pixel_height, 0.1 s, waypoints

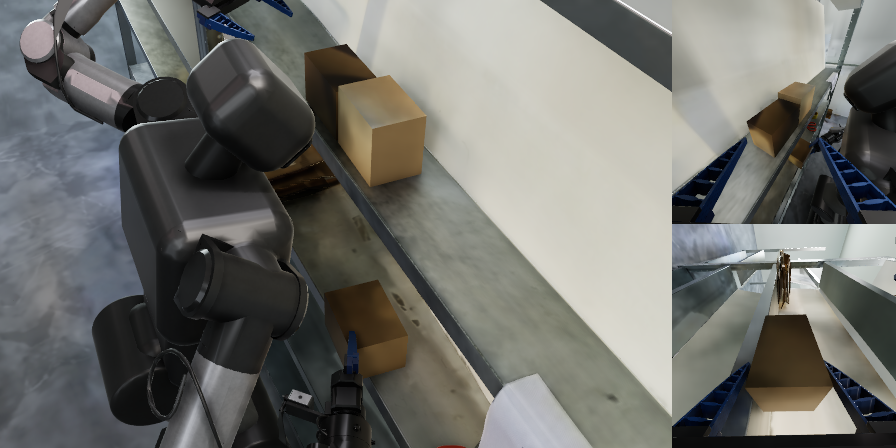R 30 1121 908, 5 1 100, -1 -100 1, 100. L -117 615 1217, 79 26 -55, -57 0 -82, 100. Camera 1163, 0 66 75, 100 0 0

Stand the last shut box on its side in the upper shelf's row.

R353352044501499500501 L267024548500500500501
